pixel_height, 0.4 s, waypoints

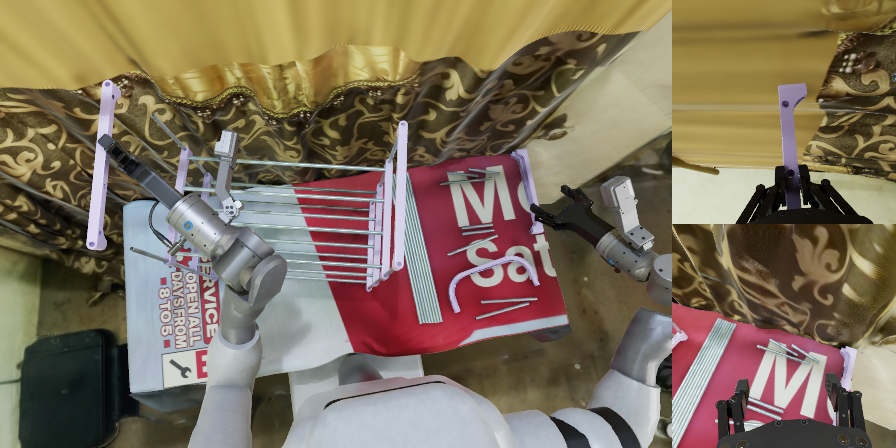R 451 835 241, -40 56 72, 87 -1 50, 72. L -327 558 245, -75 -13 64, -8 99 11, 13. Camera 1136, 0 98 22, 100 0 0

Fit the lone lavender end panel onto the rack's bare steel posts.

L125146554492502495487
